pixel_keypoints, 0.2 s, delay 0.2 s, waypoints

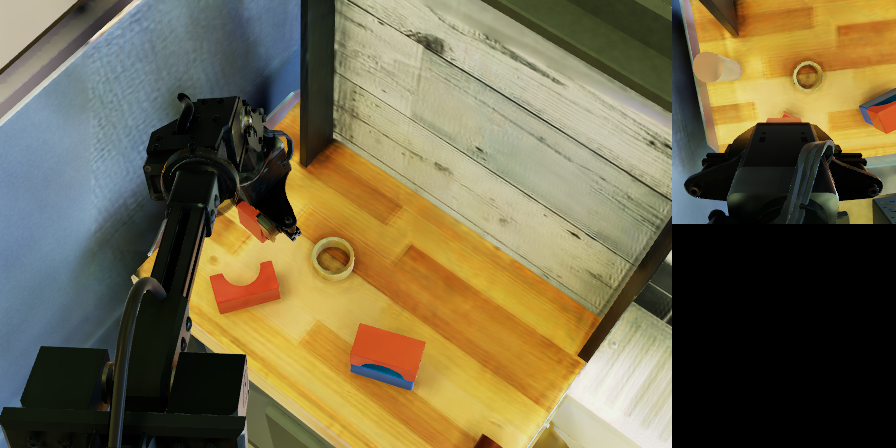R -63 -11 803, 12 36 93, 71 63 -33, 29. Camera 843, 0 -45 -89

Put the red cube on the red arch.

R474583435479630441500647455
